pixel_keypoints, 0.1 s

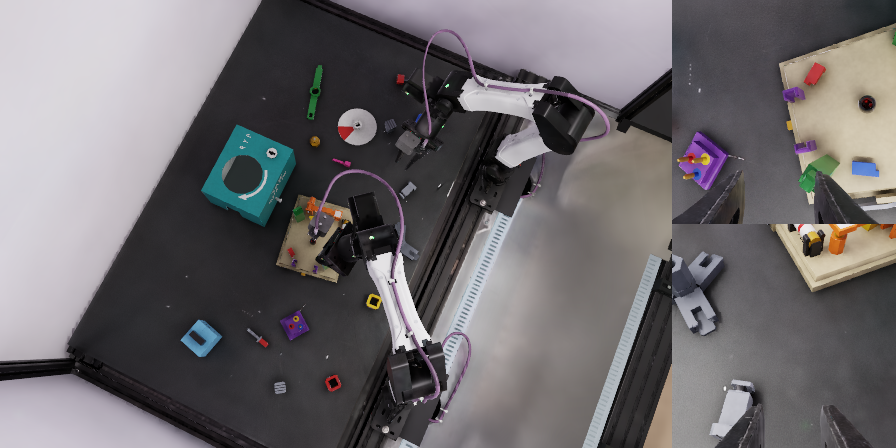R 166 -152 1333, -49 75 45, -79 -60 15, 23. L -25 68 1219, -59 18 79, 47 -72 51, 29. Camera 1369, 0 -22 -98

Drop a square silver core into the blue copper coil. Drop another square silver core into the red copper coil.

R605358511584419525572402526 L515555496492565498481584499
